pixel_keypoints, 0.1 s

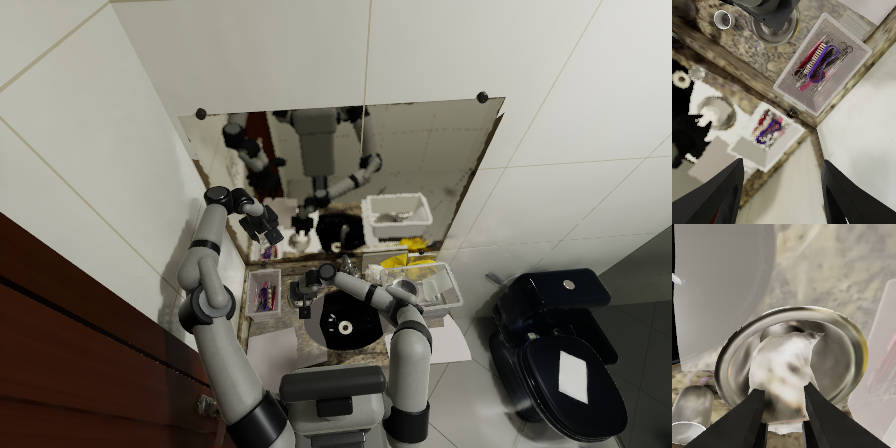R -135 293 1176, -15 53 83, -98 1 -18, 19. L -231 39 946, 2 61 79, -77 51 -38, 48. Camera 1182, -2 -62 -79

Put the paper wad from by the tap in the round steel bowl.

R467593508469607508463608509 L421482500419527498439509502
